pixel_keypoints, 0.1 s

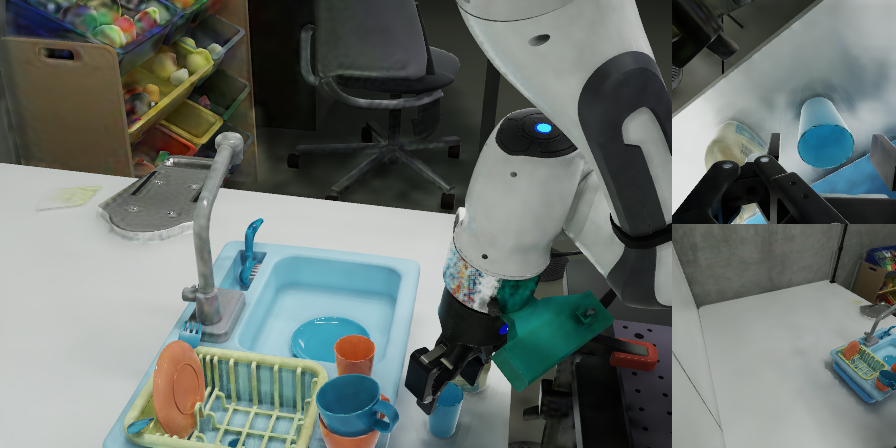R 123 184 824, -12 76 64, -77 33 -54, 67. Camera 640, 0 -86 -51

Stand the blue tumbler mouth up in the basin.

R636650507637730508581787505
